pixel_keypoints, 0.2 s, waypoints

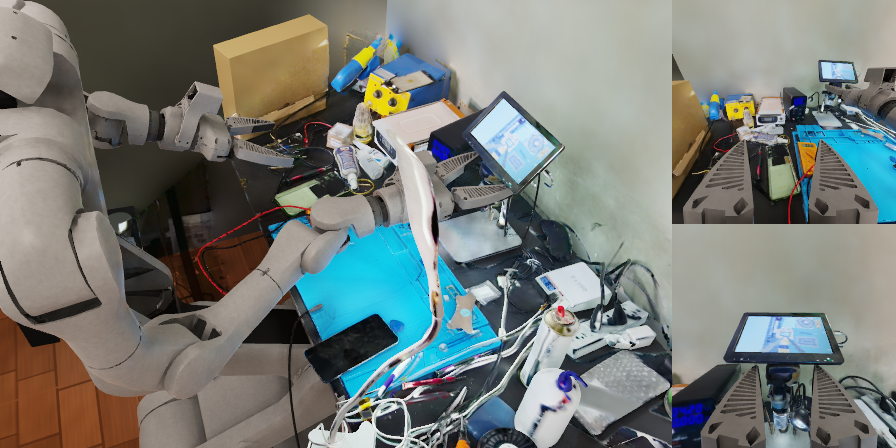R 296 -96 1129, 91 -29 29, 41 65 -64, 93. L -117 -164 1228, 86 6 51, 35 65 -67, 119. Camera 920, 0 -71 -70

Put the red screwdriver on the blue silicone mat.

R584460493622406496657463492
